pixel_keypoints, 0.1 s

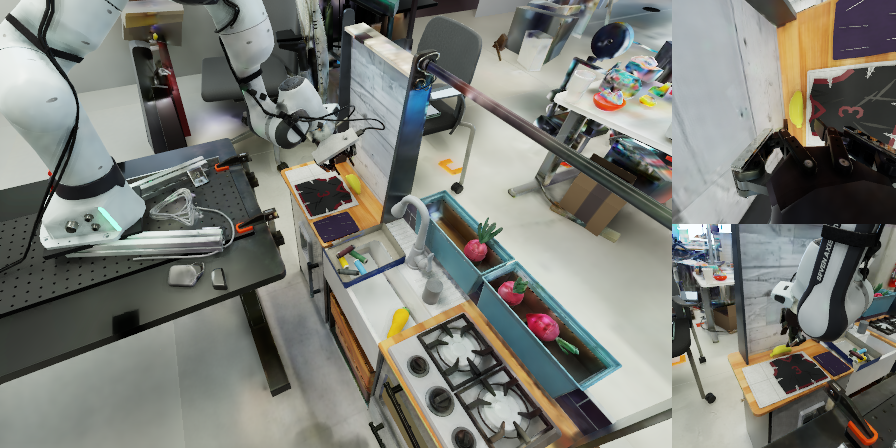R 29 -184 1143, 41 50 76, -84 53 11, 47. Camera 811, 0 -68 -74

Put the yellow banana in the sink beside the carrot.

R499390526524416523504435524
